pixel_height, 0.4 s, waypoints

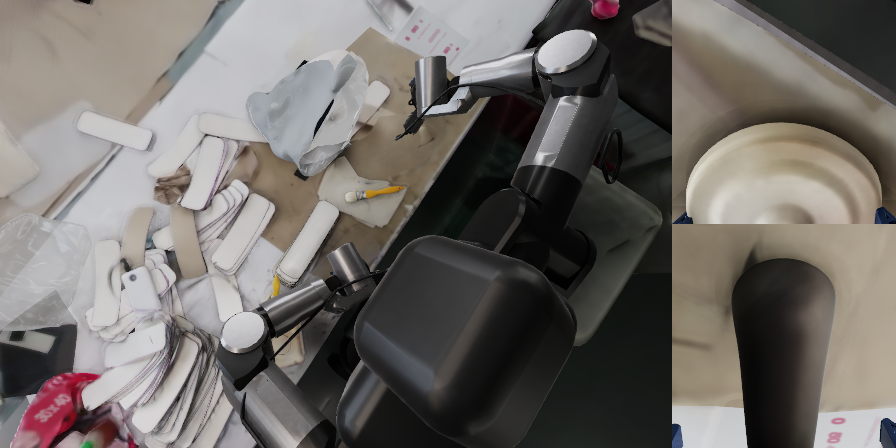R 284 911 529, 28 86 42, -84 0 55, 76. L 29 1017 11, 1 100 0, -5 0 -100, 66. Camera 1037, 0 99 16, 100 0 0

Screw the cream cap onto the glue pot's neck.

R433096126500500500500 L346276062500500500482
